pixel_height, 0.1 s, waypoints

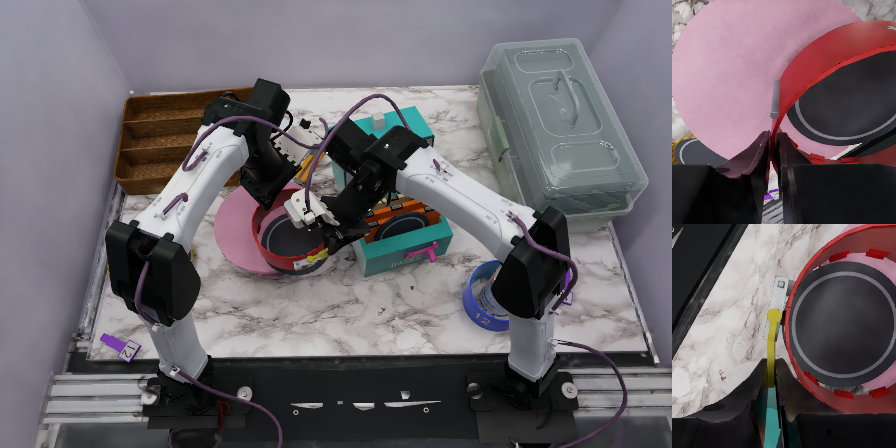R -20 764 372, -60 69 -40, -54 1 84, 5. L -136 775 481, 18 97 16, 67 0 -74, 4. Camera 956, -1 88 48, 100 1 0

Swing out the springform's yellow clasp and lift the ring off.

R328249193501500501516 L268198181501499499496
